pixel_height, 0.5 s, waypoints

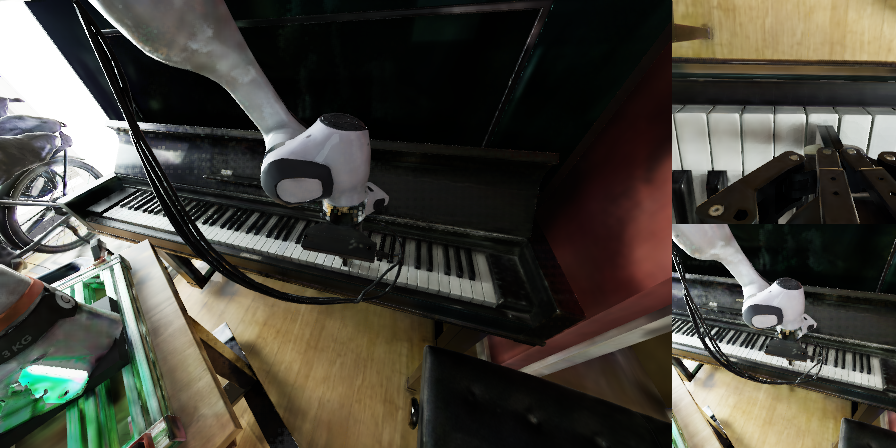R 1 461 327, -1 100 0, -96 -1 27, 0. Camera 473, -4 71 71, 100 5 0

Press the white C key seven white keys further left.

R345263001501503499500
